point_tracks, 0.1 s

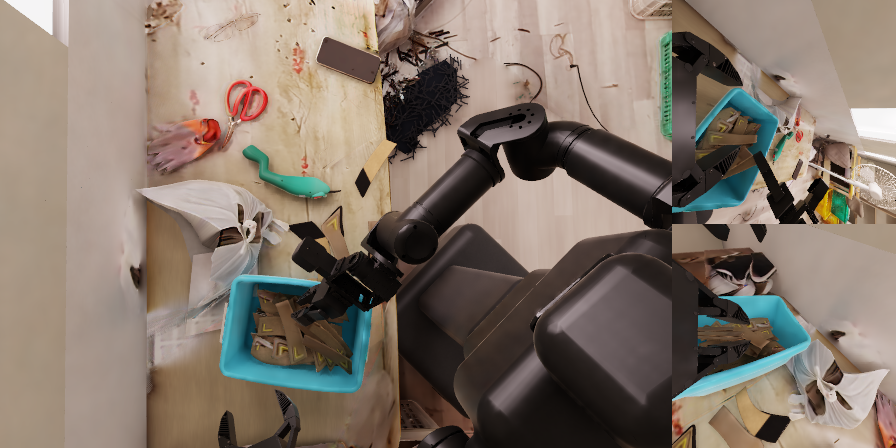R -73 181 981, -59 40 70, 32 -68 66, 28. L -159 323 884, -32 -71 63, 92 -40 2, 94. Camera 1190, 0 -4 -100
0: (335.0, 293.2, 0.897)
1: (296.8, 319.6, 0.964)
2: (305.5, 301.2, 0.997)
10: (266.4, 459.9, 0.809)
11: (279.6, 382.6, 0.885)
12: (224.0, 407.2, 0.883)

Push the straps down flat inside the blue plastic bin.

0: (344.4, 289.0, 0.861)
1: (303.9, 317.3, 0.928)
2: (312.7, 297.8, 0.961)
